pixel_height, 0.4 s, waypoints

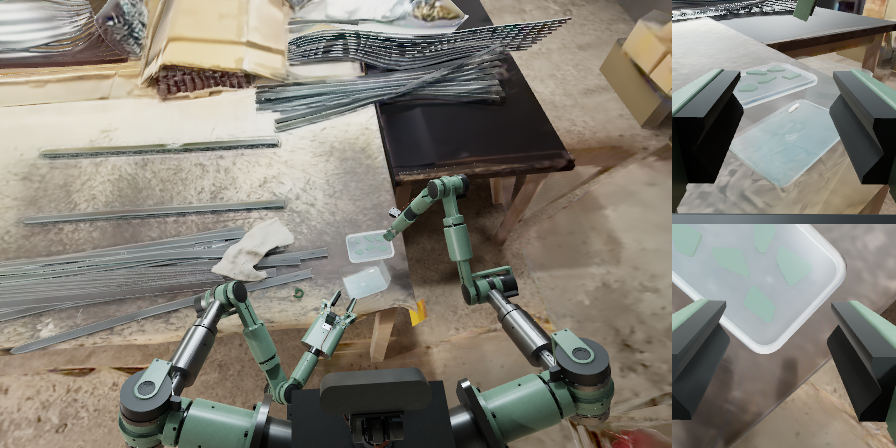R 168 1201 749, -26 95 18, 64 3 77, 48. L 2 1203 501, 46 14 88, 89 0 -46, 42. Camera 1321, -2 84 55, 100 2 0

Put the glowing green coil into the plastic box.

R417244131501499498501 L346299118500500500502
